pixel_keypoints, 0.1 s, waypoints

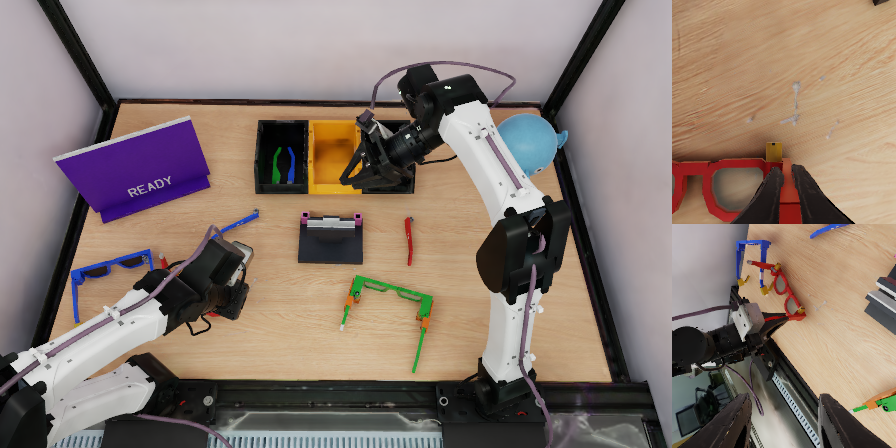R 29 -75 849, -78 47 40, 52 13 85, 35. L -200 129 949, 14 7 99, 92 35 -15, 5. Camera 964, 1 -50 -87

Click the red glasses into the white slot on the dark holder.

R563385508498434506514442512 L376583434413573440404566440
